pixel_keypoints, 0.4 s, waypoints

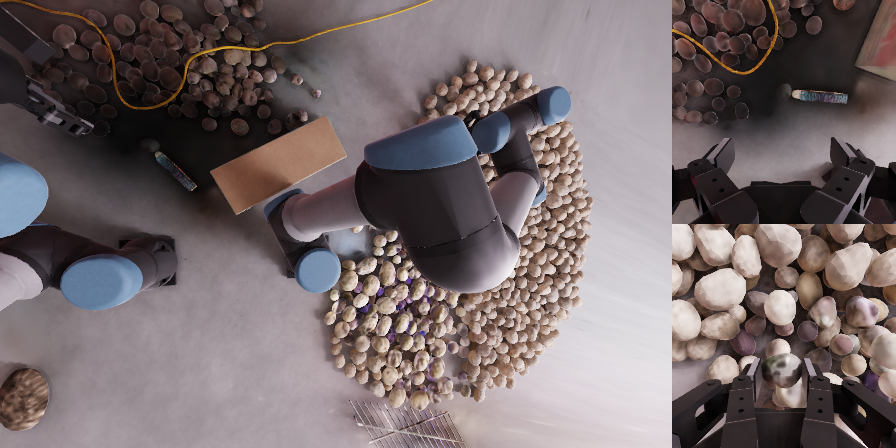R 397 -268 833, -24 -5 97, 17 98 9, 35. L -465 -196 439, -22 -5 97, 73 65 20, 85. Camera 854, 23 5 -97

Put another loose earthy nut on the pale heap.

R644369570617379563617388559 L151273500256363501195291499
